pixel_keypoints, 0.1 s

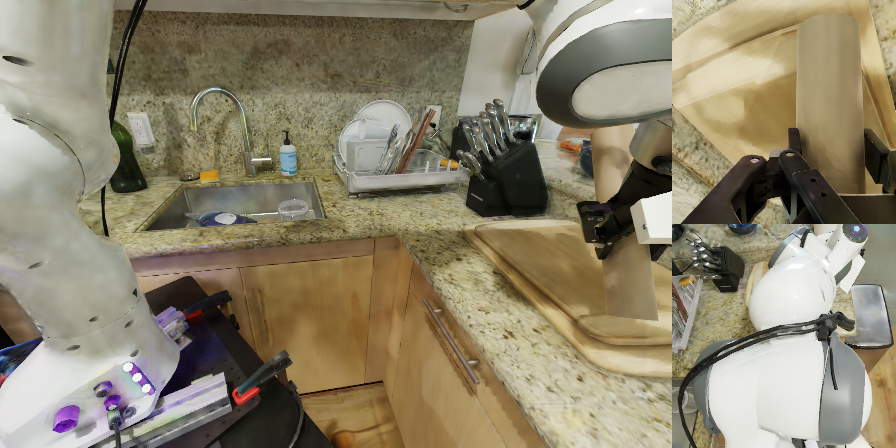R 404 38 383, 34 64 69, -90 2 43, 48. Camera 368, 0 -89 -46

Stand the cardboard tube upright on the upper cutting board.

R834464541798526592772523547
